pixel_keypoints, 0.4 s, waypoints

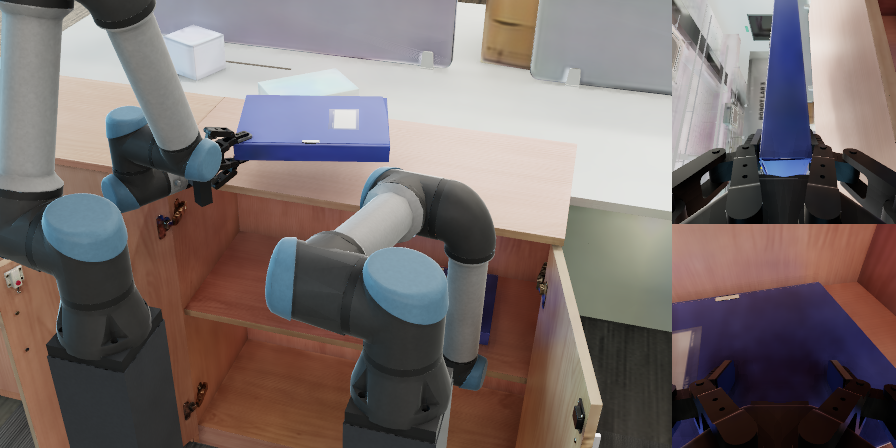R 267 193 2033, 42 5 91, 87 28 -42, 85. L -189 -158 1712, 76 -36 54, 0 83 55, 35. Camera 1336, 0 -83 -55

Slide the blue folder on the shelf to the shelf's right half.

R605626497601613497642635496 L359413500408392494407378506
